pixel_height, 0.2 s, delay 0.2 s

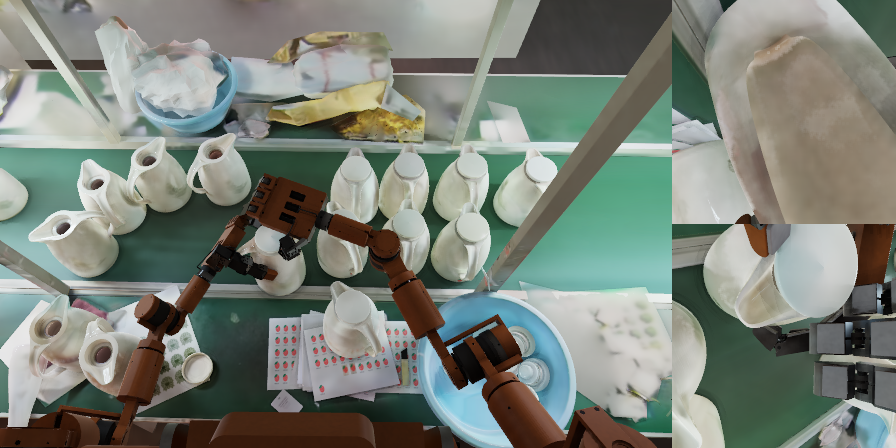R -160 1048 518, 9 100 -1, 27 -3 -96, 48, tips -129 -47 137, -173 -124 125, -119 -129 129, -96 -155 116. L -184 1145 494, 76 42 -49, 14 63 76, 89, tips -127 33 146, -189 154 114, -162 182 115, -131 203 103. Camera 1271, -1 88 47, 100 2 0

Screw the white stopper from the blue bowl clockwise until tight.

R280239220500519499498t500501501i500500499m500500500r500500500 L275262125500500500498t500500500i500500500m500500500r500500500
